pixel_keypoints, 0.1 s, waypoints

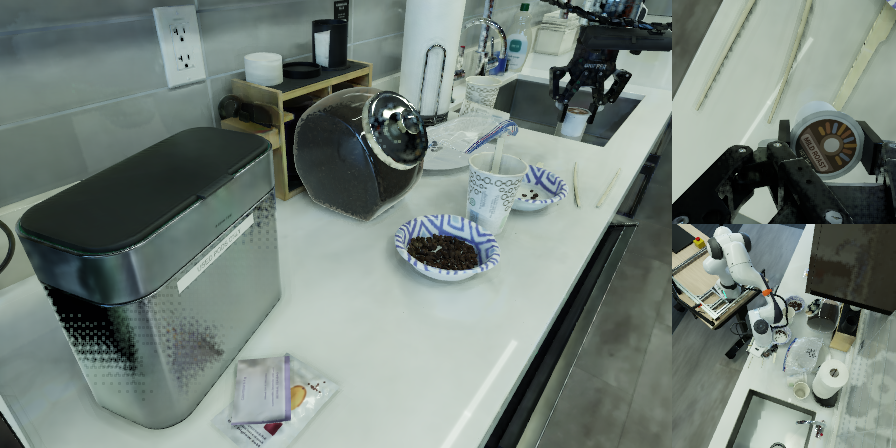R 479 -213 866, -1 84 54, -99 -8 12, 50. Camera 401, 1 -84 -54

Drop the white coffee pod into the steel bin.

R754238476742336481726334476
